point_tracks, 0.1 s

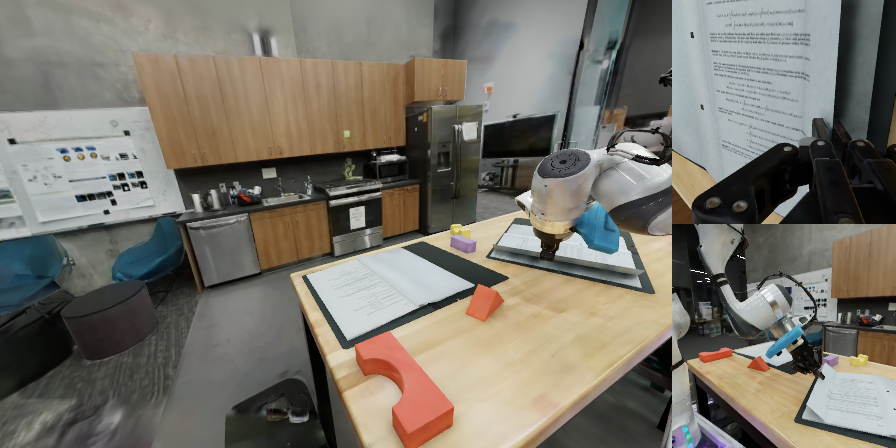R 594 83 639, 52 57 64, -50 80 -32, 5. Camera 369, -10 -95 -30
0: (552.6, 229.8, 0.563)
1: (549.9, 250.2, 0.643)
2: (548.1, 257.6, 0.635)

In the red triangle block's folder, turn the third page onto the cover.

0: (556.1, 205.9, 0.564)
1: (552.5, 231.5, 0.641)
2: (551.2, 237.3, 0.634)
